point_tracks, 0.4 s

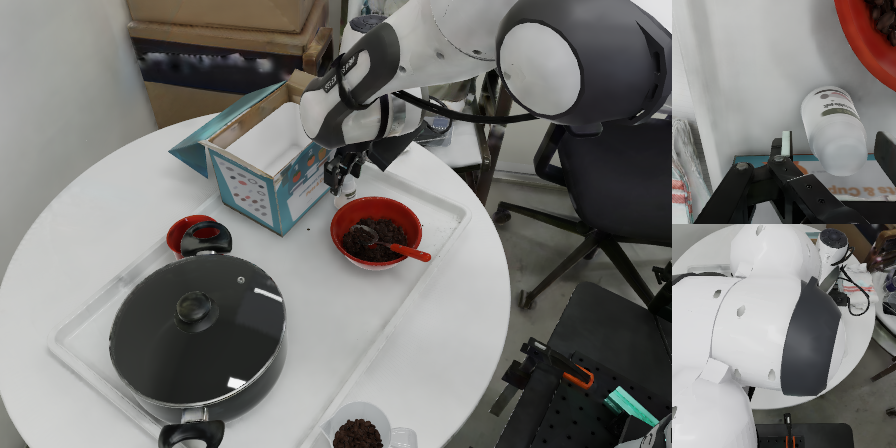R 18 -80 1009, -10 61 78, -59 60 -54, 63. Camera 749, 0 -67 -74
0: (353.0, 136.6, 0.915)
1: (357.5, 171.1, 1.031)
2: (332.8, 194.7, 0.986)

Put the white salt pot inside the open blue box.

0: (353.8, 136.2, 0.912)
1: (358.2, 171.0, 1.028)
2: (333.6, 194.5, 0.983)
